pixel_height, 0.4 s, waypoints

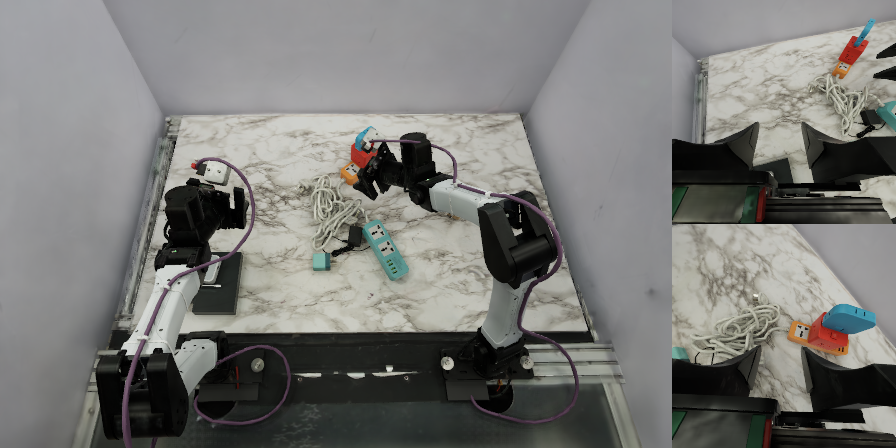R 73 842 625, -74 42 53, 53 -12 84, 65. L -241 777 504, 21 35 91, 97 0 -22, 68. Camera 960, 0 87 49, 100 0 0

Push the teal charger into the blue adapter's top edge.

R347203110480479448499 L231200183500500500500
